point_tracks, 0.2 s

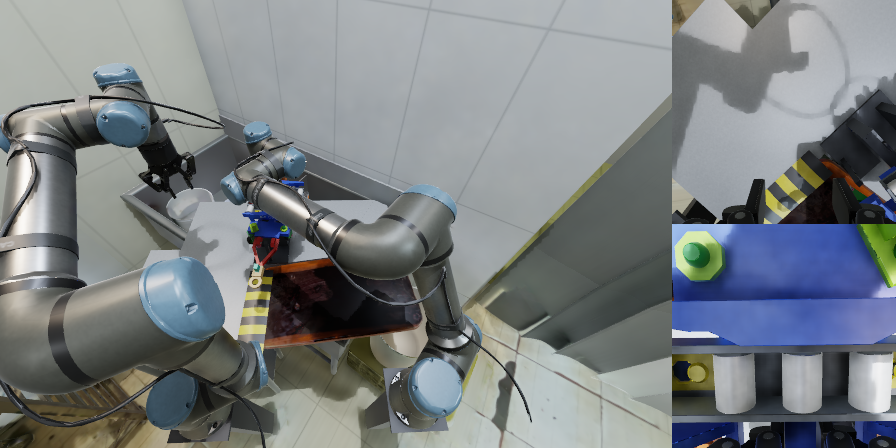R -219 -59 968, -2 64 77, -100 -7 4, 22. L -450 -99 771, -2 64 77, 66 -57 49, 48. Camera 951, 2 -63 -77
0: (270.4, 182.8, 0.876)
1: (281.7, 208.2, 0.967)
2: (270.4, 207.4, 0.969)
10: (161.2, 155.3, 0.678)
11: (192.2, 184.0, 0.788)
12: (170.0, 195.9, 0.754)

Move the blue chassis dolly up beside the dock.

0: (282.4, 188.4, 0.848)
1: (289.6, 214.3, 0.938)
2: (284.4, 212.9, 0.942)
10: (161.1, 155.2, 0.678)
11: (192.1, 183.9, 0.787)
12: (169.9, 195.8, 0.754)
